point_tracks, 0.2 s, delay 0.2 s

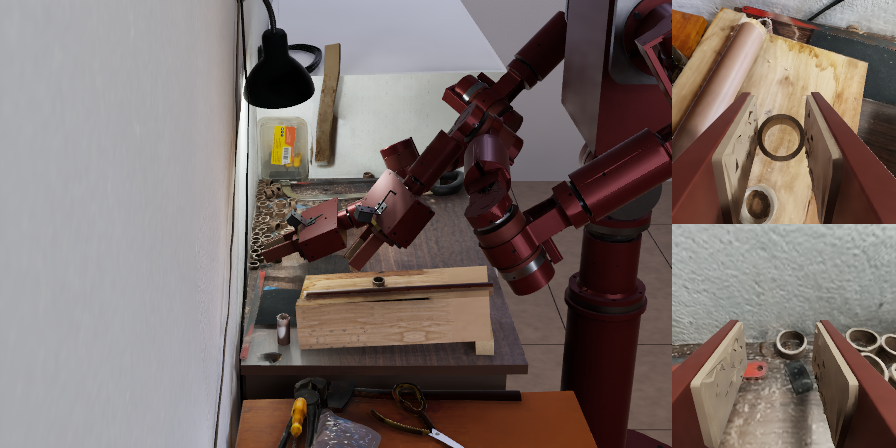R -117 48 2010, -91 38 17, 0 -40 92, 29. L 32 54 1781, -62 77 15, -27 -38 88, 19. Camera 890, 0 -92 -40
0: (331.4, 225.7, 1.990)
1: (270.4, 256.4, 1.988)
2: (272.0, 245.0, 2.033)
10: (403.0, 199.8, 1.764)
11: (352.7, 252.7, 1.799)
12: (359.5, 262.6, 1.764)

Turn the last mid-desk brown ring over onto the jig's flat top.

0: (324.8, 229.7, 1.993)
1: (263.9, 260.2, 1.992)
2: (265.6, 249.3, 2.035)
10: (403.5, 211.3, 1.772)
11: (354.7, 265.7, 1.801)
12: (359.2, 272.3, 1.778)
